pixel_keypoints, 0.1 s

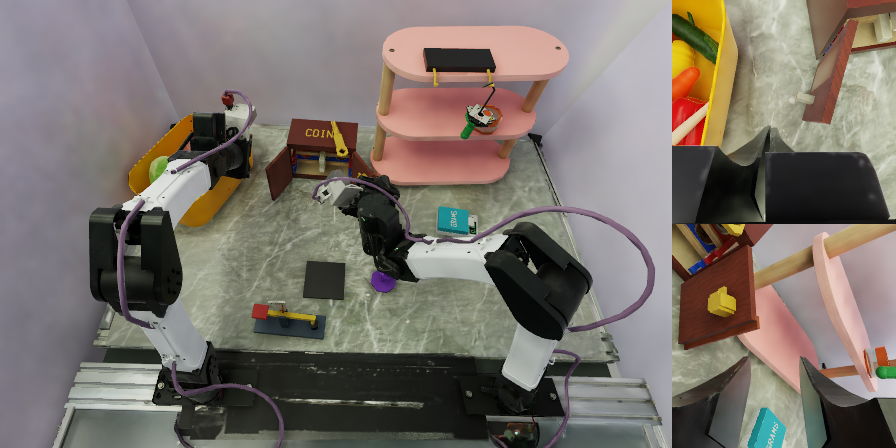R 94 -90 866, -9 -75 66, 50 -61 -62, 40. L -217 -142 927, 20 -29 94, 97 22 -13, 0. Camera 846, 1 -55 -83

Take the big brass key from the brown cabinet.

R537493512526444508539416495 L396419540422412536414409536
